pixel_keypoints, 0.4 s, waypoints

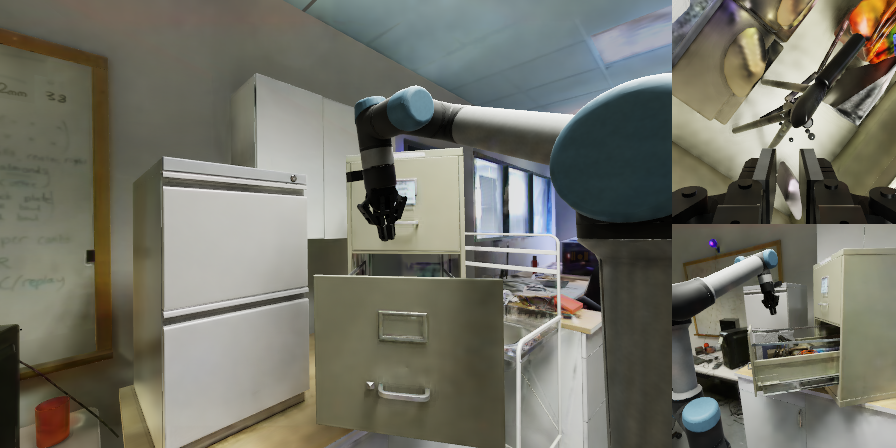R 121 20 706, 15 98 12, 89 -19 42, 13. Camera 529, -2 -100 1

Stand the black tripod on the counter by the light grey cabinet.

R559487545547561545577559509
